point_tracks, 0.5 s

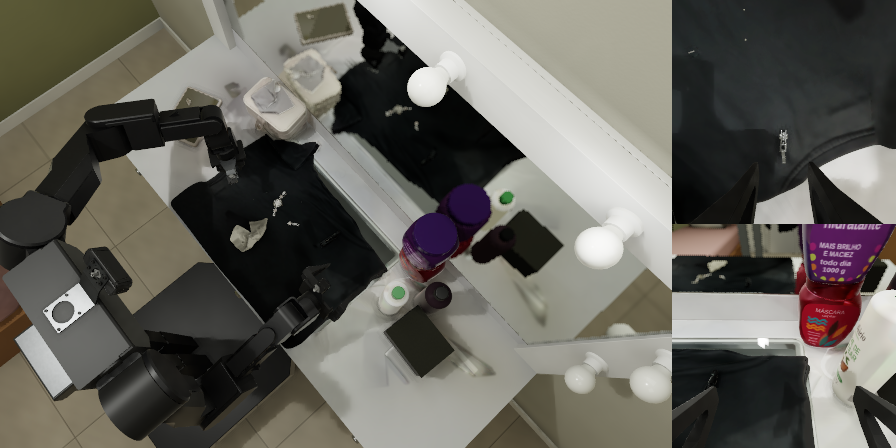R 8 150 1206, 71 -47 52, 65 72 -24, 99. L -316 -172 1419, 3 39 92, -96 27 -8, 36. Camera 1367, 0 -29 -96
0: (304.7, 307.1, 1.143)
1: (324.3, 264.4, 1.220)
2: (353.8, 298.6, 1.192)
10: (223.7, 147.1, 1.308)
11: (224.7, 170.6, 1.417)
12: (242.3, 166.0, 1.421)

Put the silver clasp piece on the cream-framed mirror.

10: (222.5, 146.6, 1.309)
11: (223.6, 169.9, 1.417)
12: (241.0, 165.3, 1.422)
